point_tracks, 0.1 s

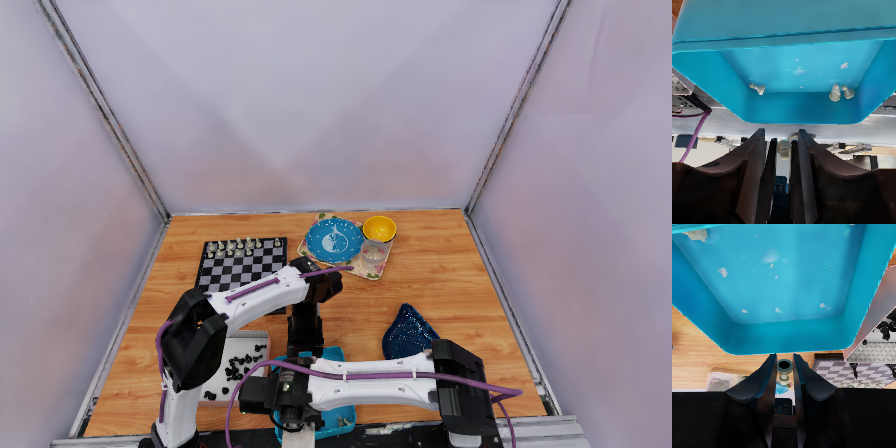R -67 359 713, -1 53 85, -100 3 -2, 15. L -72 334 744, -3 89 45, 100 0 7, 30. Camera 886, 1 -67 -74
0: (301.3, 379.0, 0.611)
1: (313.7, 384.9, 0.713)
2: (298.2, 385.5, 0.712)
10: (304.2, 328.9, 0.691)
11: (315.7, 367.0, 0.746)
12: (294.2, 367.7, 0.743)

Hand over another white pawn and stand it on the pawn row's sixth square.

0: (301.2, 379.2, 0.611)
1: (312.3, 385.1, 0.713)
2: (299.5, 385.6, 0.712)
10: (303.7, 329.6, 0.678)
11: (316.6, 367.6, 0.734)
12: (294.9, 368.5, 0.732)
